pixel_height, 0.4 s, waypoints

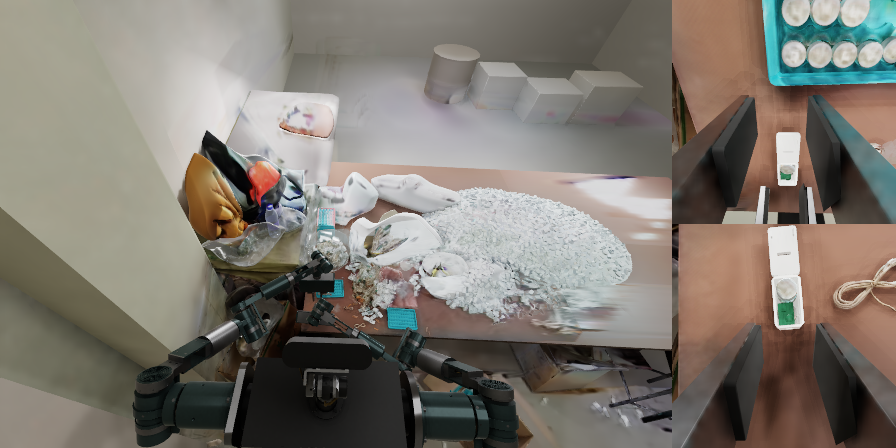R -50 1257 551, 1 89 45, 100 3 -8, 26. L -52 1249 636, 0 99 -13, 100 0 1, 26. Camera 1278, 2 75 66, 100 -3 0

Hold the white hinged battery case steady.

R318316018500493497501 L318298030500501500499
